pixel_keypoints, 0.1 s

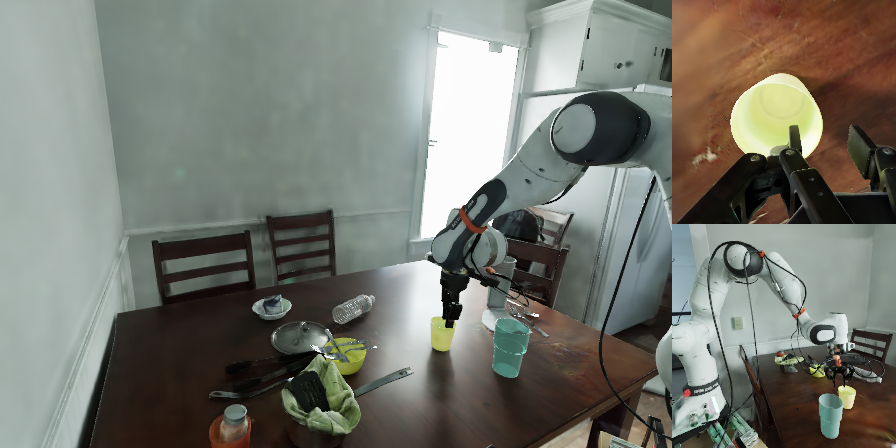R 331 285 1006, -3 95 32, -8 31 -95, 41. Camera 622, 3 -97 -24

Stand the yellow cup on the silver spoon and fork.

R614604508608649503611665511
